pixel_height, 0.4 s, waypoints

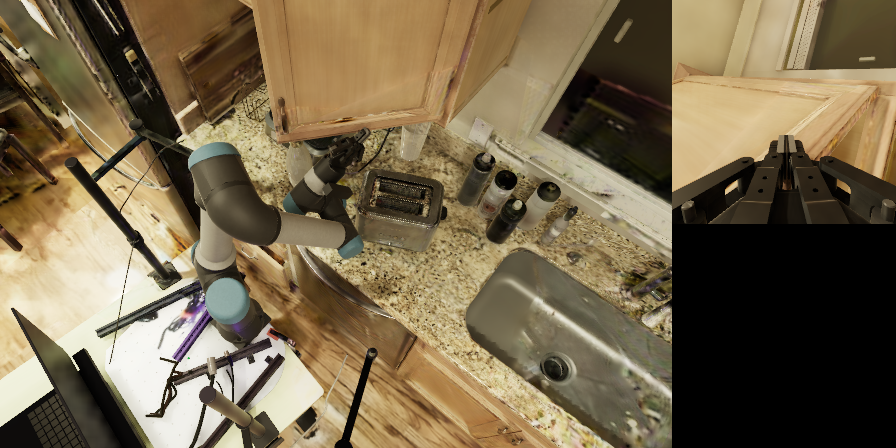R 66 928 735, 65 -69 33, 61 72 31, 1. Camera 1435, 0 89 46, 100 0 0

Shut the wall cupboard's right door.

R360124506496493507499
